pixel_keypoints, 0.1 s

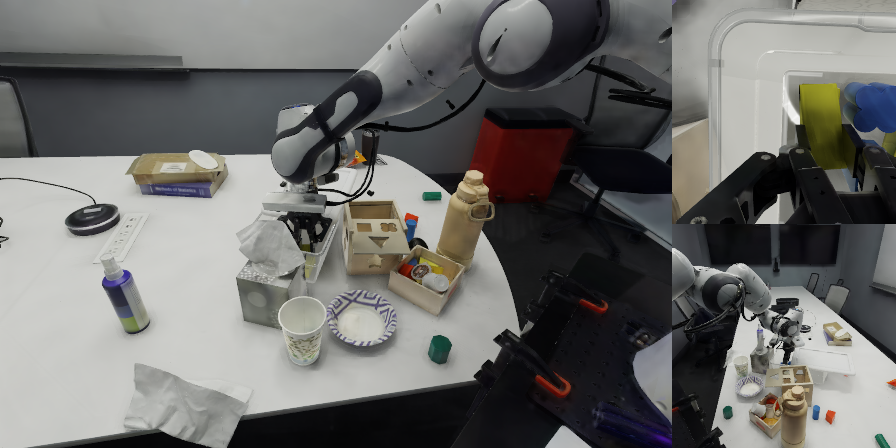R -75 66 863, 3 91 42, -98 -6 19, 29. Camera 609, 3 -82 -57

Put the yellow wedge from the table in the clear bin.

R467472497475539501467538494
